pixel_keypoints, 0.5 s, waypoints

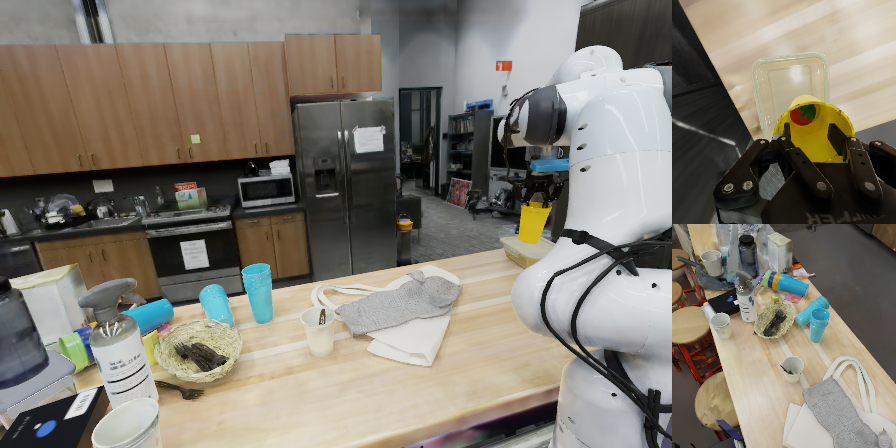R 667 -45 984, 8 96 27, -98 3 17, 52. Camera 470, -8 -96 -27

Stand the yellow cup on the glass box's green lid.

R705429523715480520686483522
